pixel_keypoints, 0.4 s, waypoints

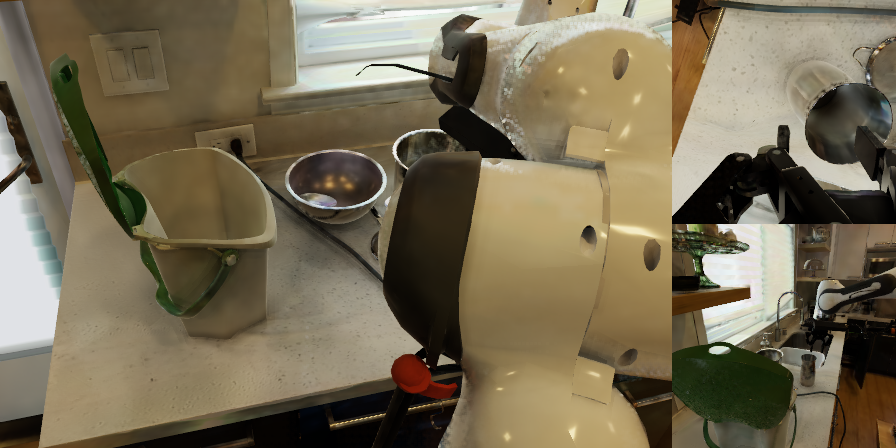R 236 -28 914, -6 72 69, -62 -57 54, 48. Camera 770, 1 -76 -64

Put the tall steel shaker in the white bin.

R680380501677495502641455504
